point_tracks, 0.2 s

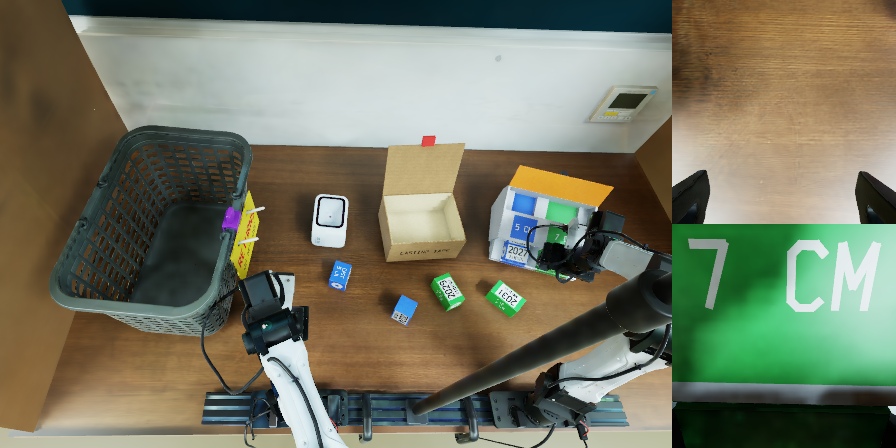R 560 103 1017, 6 18 98, 97 24 -10, 78. L -118 205 856, -5 13 99, 100 0 5, 75. Camera 940, 4 -54 -84
0: (581.3, 260.4, 0.900)
1: (536.2, 259.8, 1.022)
2: (575.4, 269.3, 1.012)
10: (275.3, 326.5, 0.737)
11: (303.3, 319.4, 0.858)
12: (258.4, 319.8, 0.853)

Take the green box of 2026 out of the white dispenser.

0: (588.2, 258.1, 0.878)
1: (542.8, 257.2, 1.001)
2: (580.4, 266.6, 0.992)
10: (275.4, 326.7, 0.737)
11: (303.4, 319.4, 0.858)
12: (258.5, 319.8, 0.853)
